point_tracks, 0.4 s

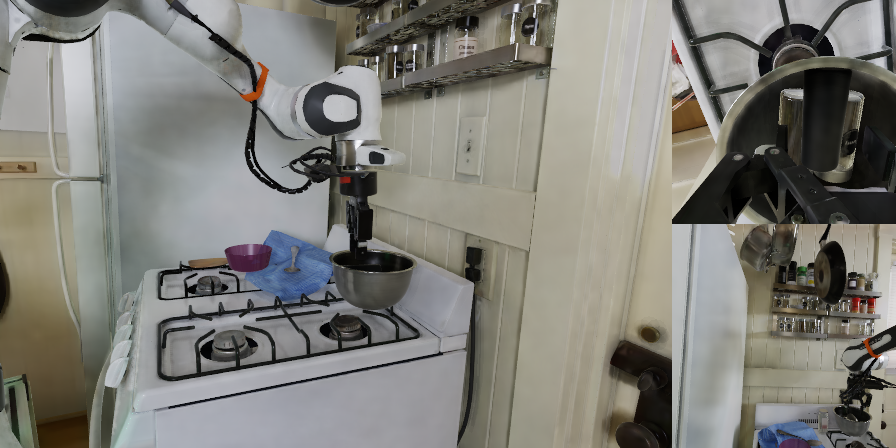R 44 55 820, 1 98 18, -15 -18 97, 57. Camera 361, 4 -98 -18
0: (358.2, 191.7, 0.798)
1: (362.1, 256.5, 0.782)
2: (354.2, 247.0, 0.857)

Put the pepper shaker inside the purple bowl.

0: (358.6, 212.8, 0.808)
1: (362.8, 277.1, 0.792)
2: (354.9, 266.0, 0.867)
